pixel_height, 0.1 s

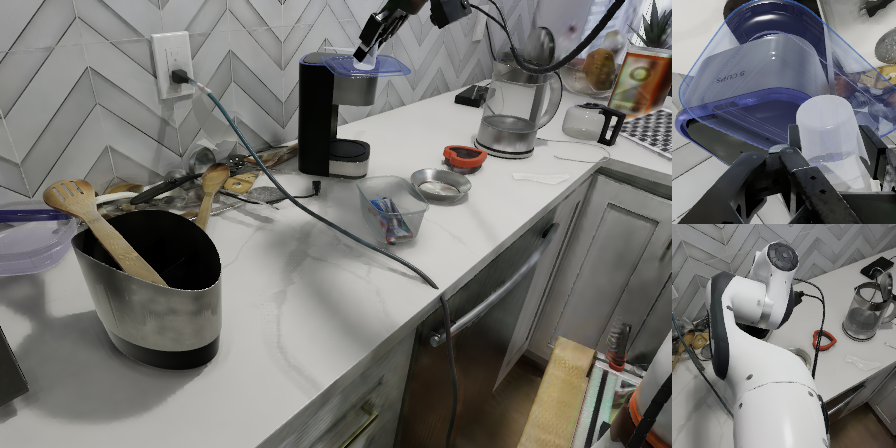R 68 171 927, -46 83 31, -49 5 -87, 45. Camera 455, 3 52 85, 100 -5 0

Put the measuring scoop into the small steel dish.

R366052284500500500460
